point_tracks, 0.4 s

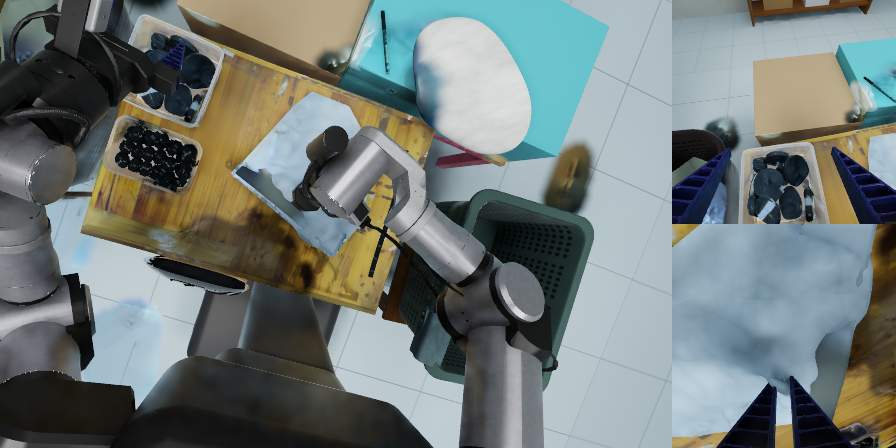R -62 -75 804, -26 3 97, -62 76 -19, 15. L -272 -284 557, 28 -78 56, 87 45 20, 103. Camera 871, 15 9 -98
0: (318.7, 179.3, 0.688)
1: (311.5, 181.4, 0.807)
2: (300.7, 193.8, 0.801)
10: (94.0, 72.9, 0.490)
11: (187.0, 48.7, 0.569)
12: (103.6, 1.5, 0.545)

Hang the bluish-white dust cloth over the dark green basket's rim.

0: (319.7, 178.5, 0.668)
1: (309.4, 183.2, 0.785)
2: (303.0, 190.5, 0.781)
10: (94.2, 72.8, 0.490)
11: (187.2, 48.7, 0.569)
12: (103.9, 1.5, 0.545)
